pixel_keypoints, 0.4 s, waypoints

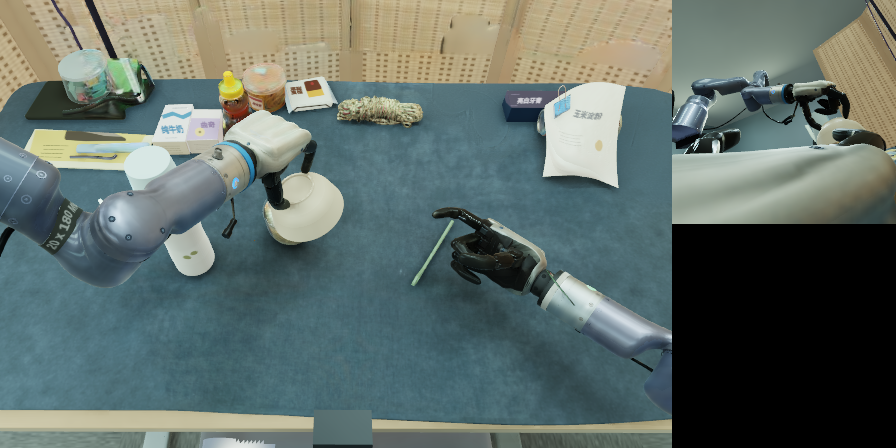R 159 20 663, -82 -33 -48, -22 -58 78, 87, tips -17 76 137, -23 150 142, -35 75 101, -46 77 80, -64 76 77. L -60 -53 687, 30 55 78, 41 -81 42, 55, tips 4 86 130, 18 133 147, 28 73 100, 37 82 77, 52 86 66. Camera 715, -1 -57 -82

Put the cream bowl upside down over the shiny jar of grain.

R703569482668574475629496489 L433322554452397550435435556t500500500
